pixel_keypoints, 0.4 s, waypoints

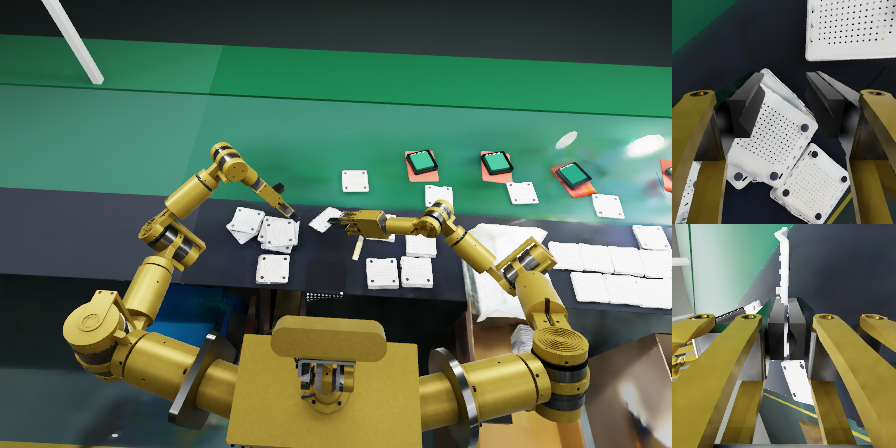R -9 -5 1350, -70 -4 72, 47 73 49, 3. L -152 -31 1374, 41 42 81, 65 50 -58, 36. Camera 1277, 2 -51 -86

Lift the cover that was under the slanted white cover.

R523500499498496502499500499 L439463501463495499451481503
